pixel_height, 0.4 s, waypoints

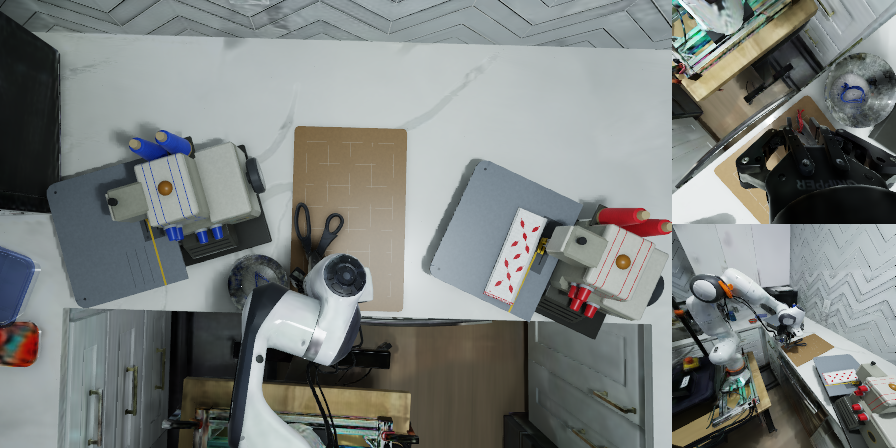R -50 1105 -126, -19 96 -21, -76 -1 66, 36. Camera 1147, 0 100 3, 100 0 0

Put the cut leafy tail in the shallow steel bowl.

R311296034502503498500
